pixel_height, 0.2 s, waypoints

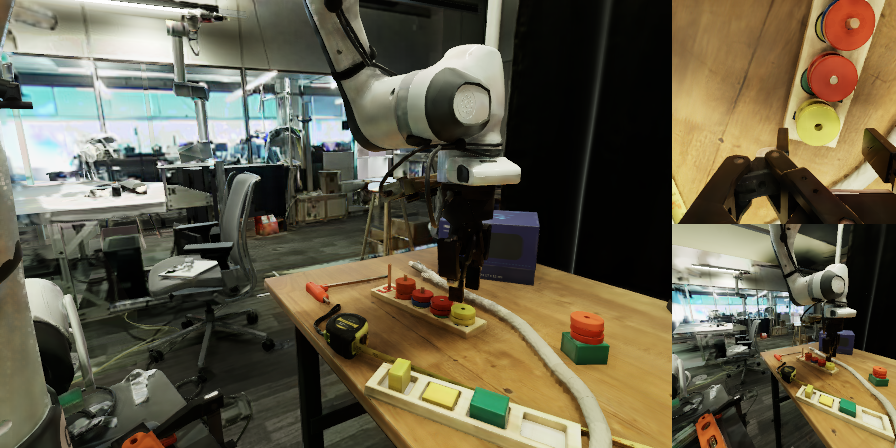R 191 229 534, 0 100 -1, 66 1 75, 54. Camera 290, -1 21 98, 100 3 0

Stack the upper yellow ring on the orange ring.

R464293058500500500501
